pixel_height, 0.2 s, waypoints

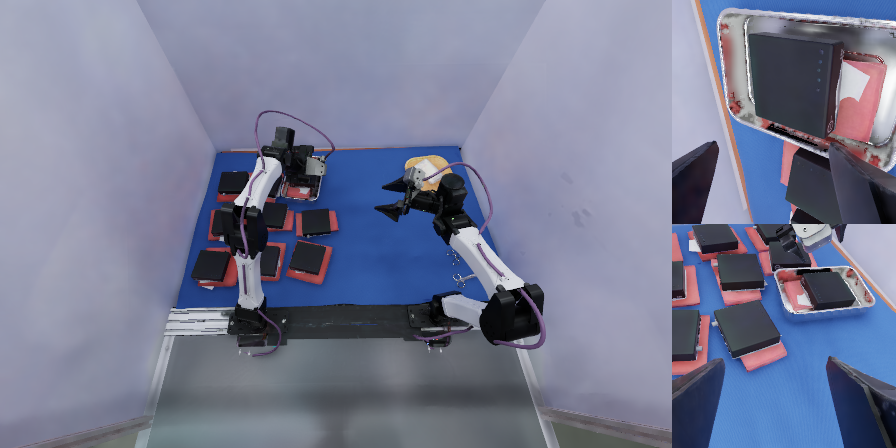R 139 675 458, -93 9 35, 34 -12 93, 71. L -140 789 674, 38 79 48, -9 55 -83, 78. Camera 955, 0 88 47, 100 0 0

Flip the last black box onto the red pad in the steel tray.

done
